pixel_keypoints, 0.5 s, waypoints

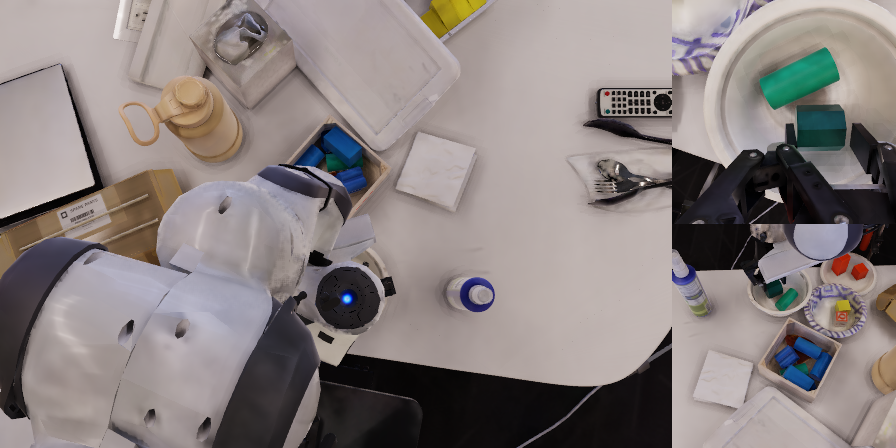R 18 114 1117, 1 9 100, 97 -26 2, 47. Camera 1177, 0 -8 -100

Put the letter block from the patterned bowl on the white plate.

R511611498489619498533601498
